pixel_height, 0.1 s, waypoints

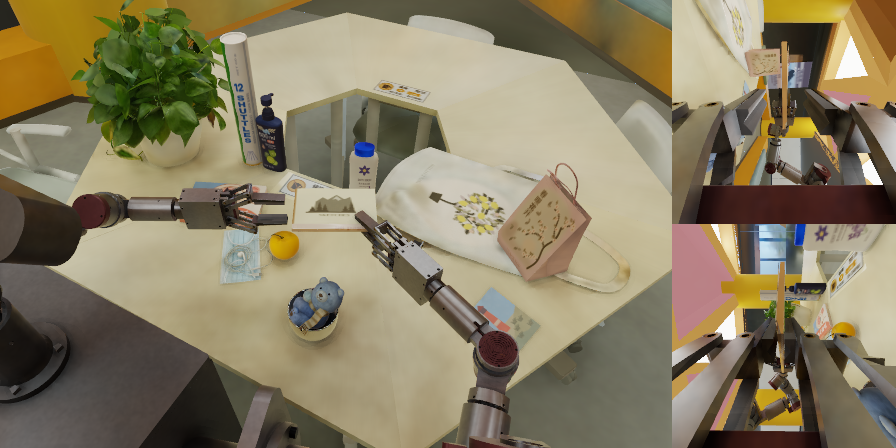R 53 662 631, -58 0 81, 1 100 0, 7. L -114 662 667, 100 0 -1, 0 -100 0, 46. Camera 897, 0 73 69, 100 0 0

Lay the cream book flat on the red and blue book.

R363222235500500500493 L303210236501501499494
